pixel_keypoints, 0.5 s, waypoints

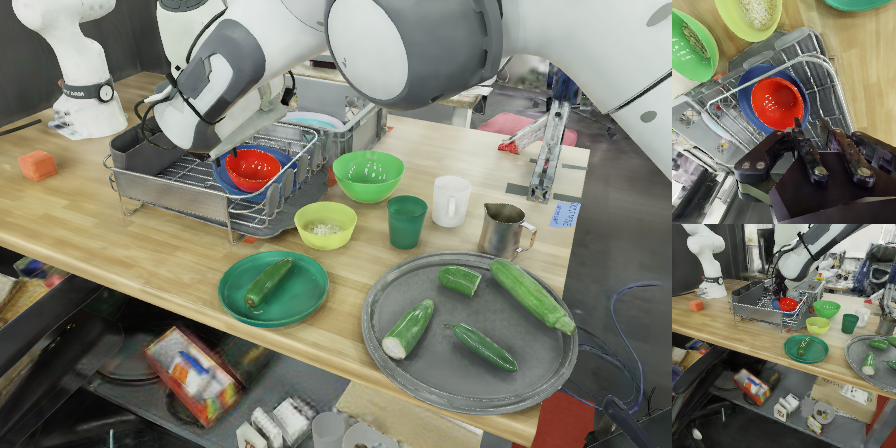R -203 -125 952, -4 47 88, -78 54 -32, 30. Camera 602, 0 -83 -56

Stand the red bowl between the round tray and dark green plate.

R382369562403418553383434558
